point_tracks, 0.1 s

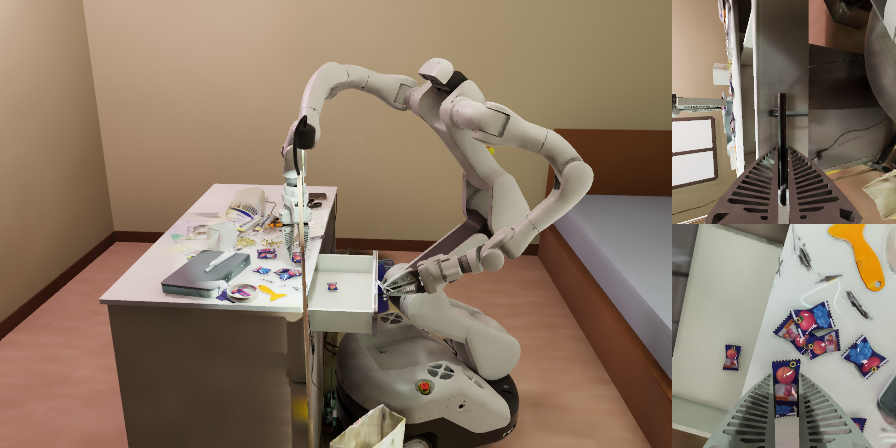R -128 100 1915, 0 94 35, -98 7 -20, 29. L 162 207 1868, -93 33 19, 37 88 29, 9. Camera 896, 0 -94 -34
0: (295.7, 220.2, 1.873)
1: (304.0, 254.4, 1.920)
2: (289.1, 255.6, 1.910)
10: (423.4, 277.7, 1.845)
11: (388.8, 293.3, 1.872)
12: (385.5, 285.4, 1.864)

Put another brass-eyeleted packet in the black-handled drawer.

0: (295.4, 213.3, 1.863)
1: (303.2, 248.0, 1.909)
2: (289.2, 249.1, 1.900)
10: (423.3, 277.7, 1.844)
11: (388.5, 292.8, 1.872)
12: (385.7, 285.9, 1.864)
